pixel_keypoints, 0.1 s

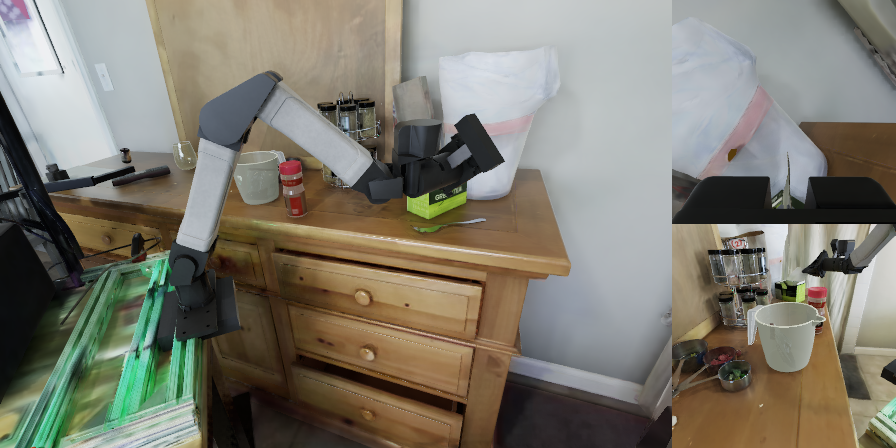R 261 -114 683, 80 -31 51, 45 88 -17, 2. Camera 355, -8 -89 -46

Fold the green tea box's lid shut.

R573434509614416502618425499
